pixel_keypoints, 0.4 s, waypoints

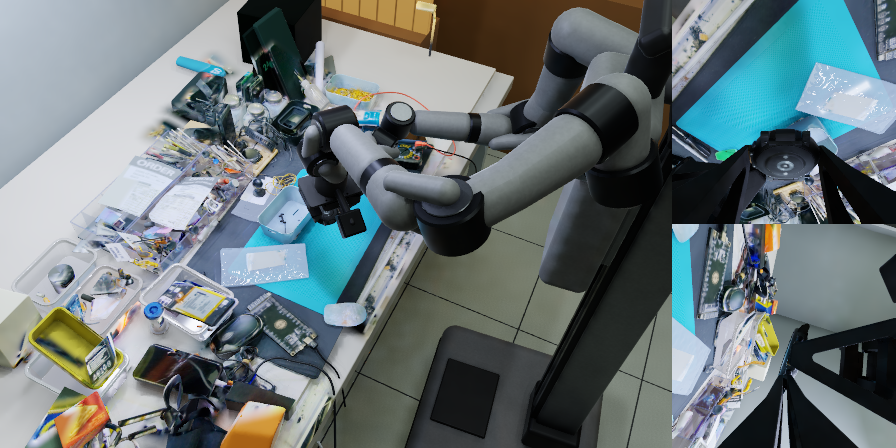R -3 -45 1245, -55 72 -43, 14 -43 -89, 3. L -16 -22 1216, -7 53 84, -91 31 -27, 49. Camera 1068, 1 -66 -75

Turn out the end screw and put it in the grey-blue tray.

R535397485499468499500464502 L497426501487485507499479497
